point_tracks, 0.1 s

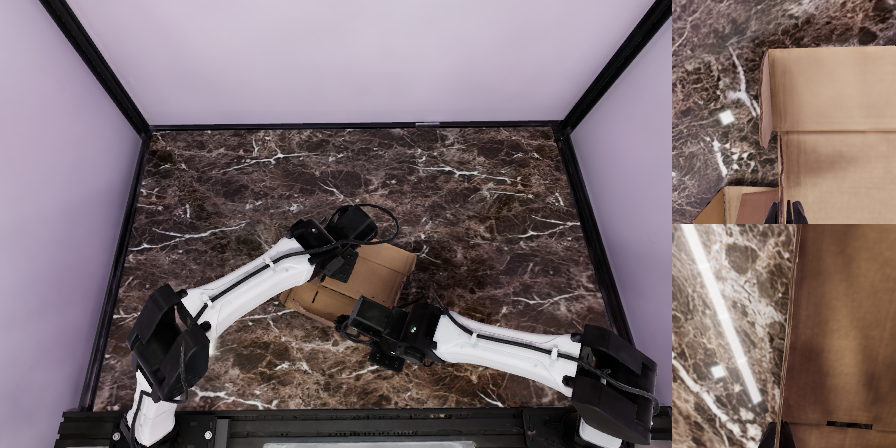R 92 251 845, -17 36 92, 34 -85 40, 3. L -11 76 866, 4 12 99, 92 38 -8, 2. Camera 908, -1 -42 -91
0: (397.8, 338.8, 0.735)
1: (378.3, 349.7, 0.841)
2: (381.6, 339.2, 0.850)
10: (327.4, 257.3, 0.747)
11: (335.6, 261.6, 0.865)
12: (326.2, 257.7, 0.867)

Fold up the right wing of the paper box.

0: (397.0, 338.8, 0.735)
1: (377.6, 349.6, 0.841)
2: (380.7, 339.5, 0.850)
10: (326.9, 253.4, 0.745)
11: (336.2, 257.1, 0.863)
12: (327.5, 253.6, 0.865)
